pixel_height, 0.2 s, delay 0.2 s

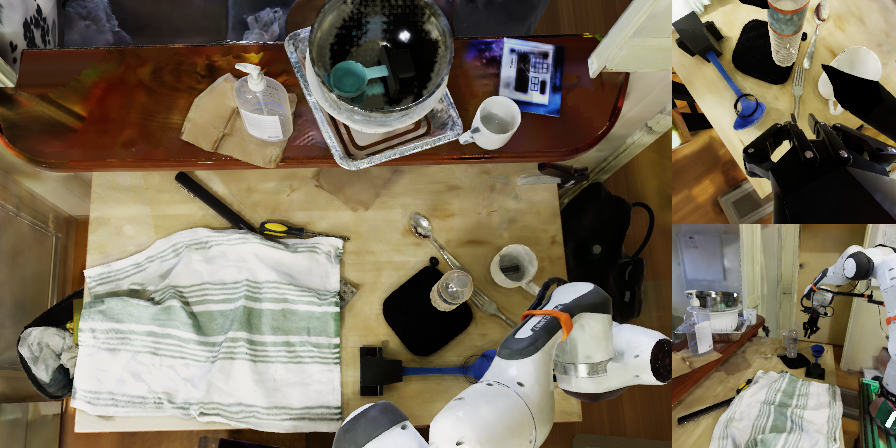R 387 1350 123, -33 91 24, 56 -1 83, 28. Camera 1445, 0 97 24, 100 0 0

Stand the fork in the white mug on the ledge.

R532330081500511502500
